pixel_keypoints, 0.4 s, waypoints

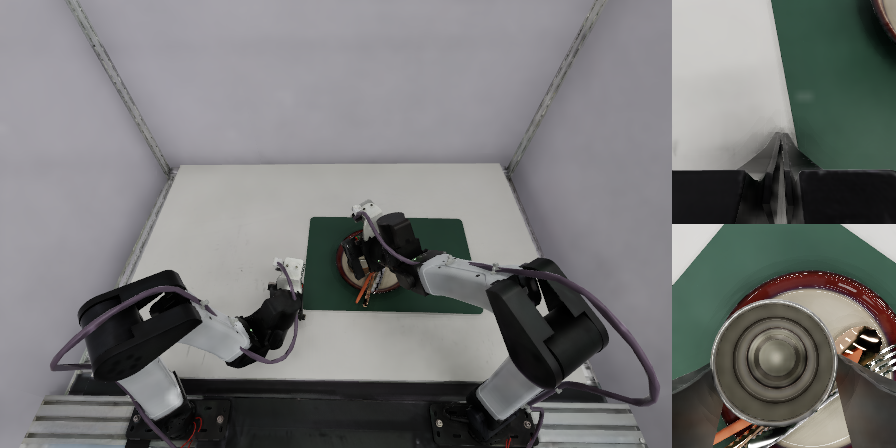R 70 73 858, -45 -17 87, 82 -46 33, 86. L -99 169 861, 18 -47 86, 98 14 -13, 0. Camera 796, -2 -62 -78

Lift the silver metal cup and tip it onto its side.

R552558510506554505541521509 L446652500465601500457599500
